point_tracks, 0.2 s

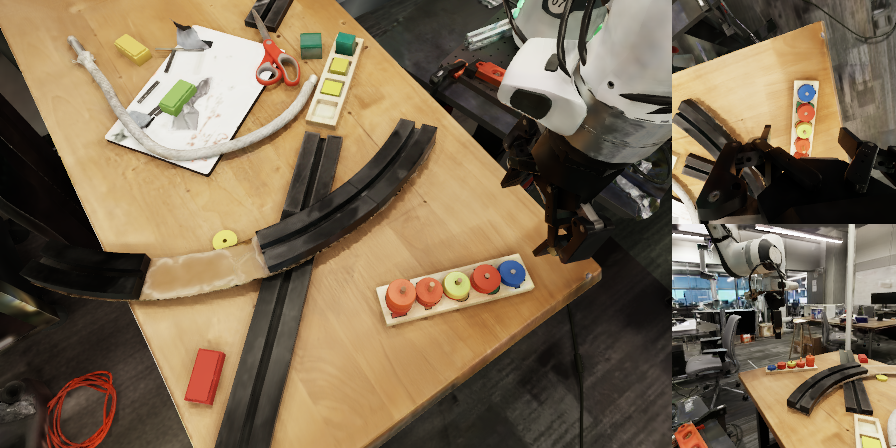R 217 -7 510, 0 45 89, 23 87 -44, 82. Camera 606, -1 -45 -89
0: (574.8, 156.6, 0.403)
1: (507.5, 181.1, 0.533)
2: (544.5, 258.2, 0.488)

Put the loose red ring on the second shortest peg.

done
